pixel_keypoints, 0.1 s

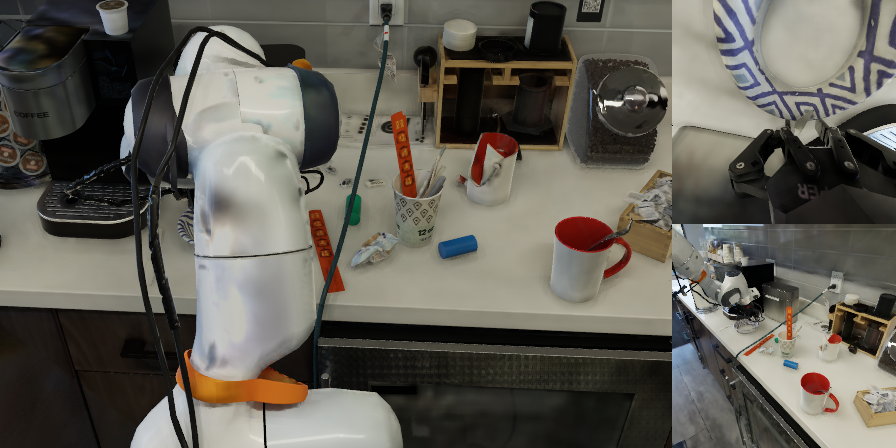R -246 -50 1485, -19 47 86, -90 27 -35, 45. Camera 901, -2 -79 -62

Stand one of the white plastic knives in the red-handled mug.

R370405503384451502353463505
